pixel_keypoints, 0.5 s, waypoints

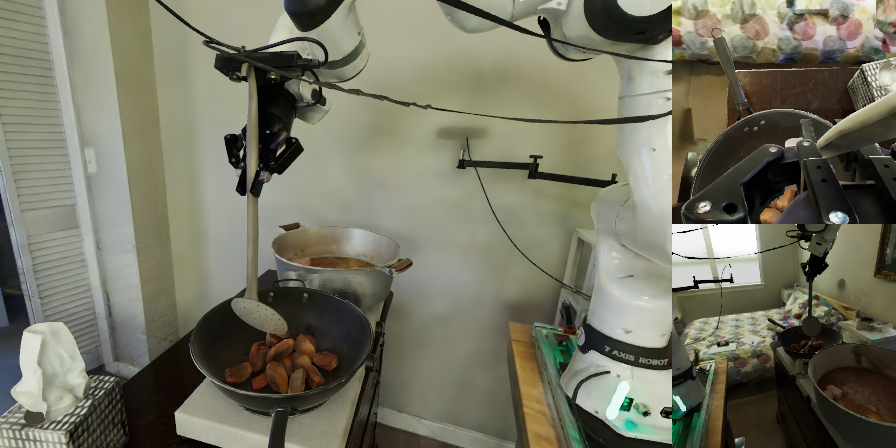R -133 -57 531, -20 93 -31, -95 -12 28, 20. Camera 537, 4 -96 -27

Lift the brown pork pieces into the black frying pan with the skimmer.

R434346502420443507408441497
